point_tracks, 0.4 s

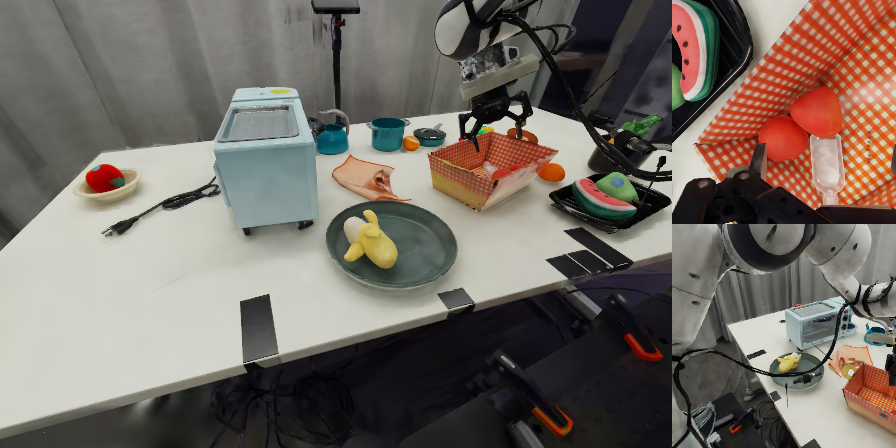R 402 -194 674, 41 84 35, -87 25 42, 89. Camera 387, -3 -79 -62
0: (488.4, 96.9, 0.632)
1: (524.2, 137.4, 0.652)
2: (474.7, 153.6, 0.697)

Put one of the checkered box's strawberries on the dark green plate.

0: (489.0, 98.5, 0.640)
1: (523.1, 140.5, 0.656)
2: (473.8, 154.7, 0.702)
